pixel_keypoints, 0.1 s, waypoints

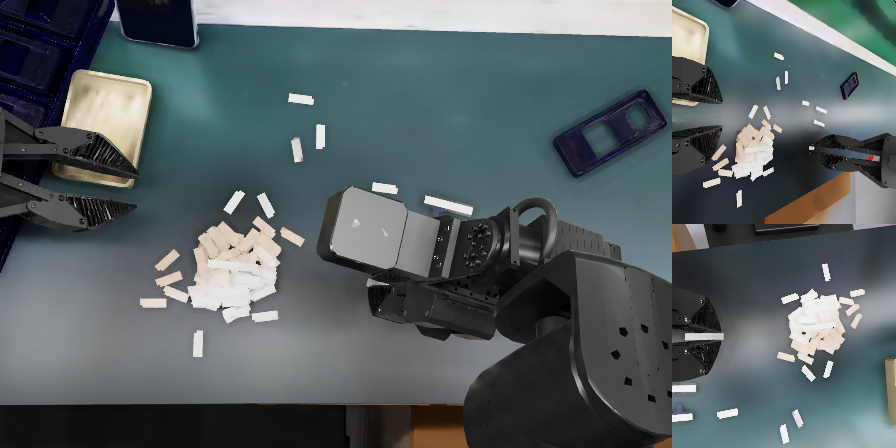R 38 52 828, -37 9 93, 24 -95 19, 5. L -178 -29 806, 77 15 63, -4 98 -18, 21. Camera 850, 5 -18 -98

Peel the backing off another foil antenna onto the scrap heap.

R612581500539605499544571498 L166425502305503500308423501
